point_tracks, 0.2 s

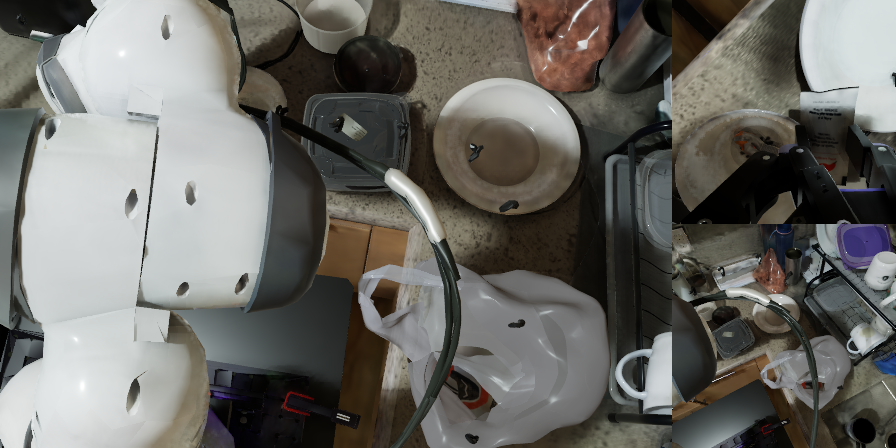R -231 -199 1029, -1 25 97, -62 -76 19, 34. Camera 1036, 0 -28 -96
0: (161.2, 49.7, 0.913)
1: (190.9, 103.1, 1.023)
2: (169.8, 76.8, 1.034)

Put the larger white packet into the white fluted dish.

0: (106.4, 45.2, 0.930)
1: (137.0, 90.4, 1.043)
2: (126.0, 84.1, 1.046)
